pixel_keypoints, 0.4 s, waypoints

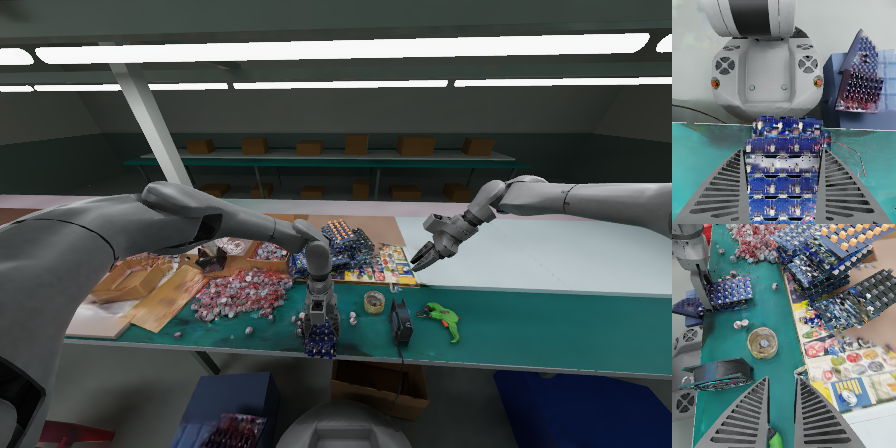R 299 155 712, -45 69 57, 23 -52 82, 32. L -47 383 653, 1 94 35, -100 0 2, 95. Base. Camera 726, -1 -84 -54

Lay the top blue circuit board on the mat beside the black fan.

R602531500579566507578555494 L485623493471664493501664493 B500500500
